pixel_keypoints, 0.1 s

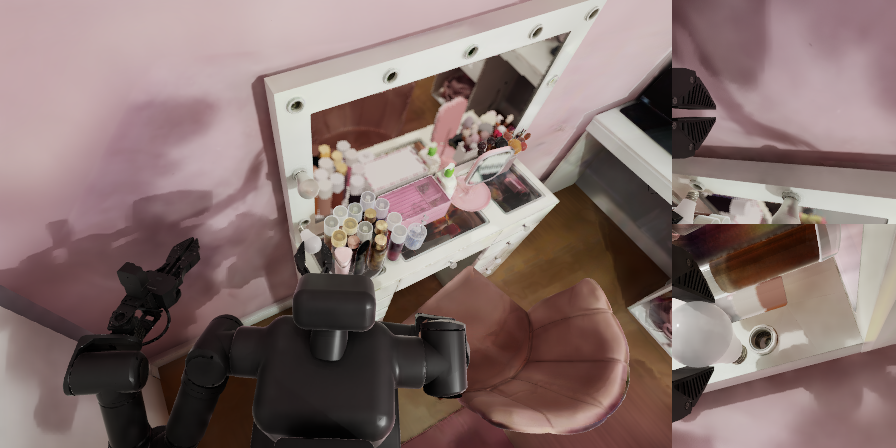R -76 66 1214, -12 -92 38, -94 -2 -35, 61. L -362 53 951, 25 -65 72, 96 24 -12, 7. Camera 1225, 2 -52 -85

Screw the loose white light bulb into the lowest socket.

R479588522488534512468533522 L331585500362532501354530500
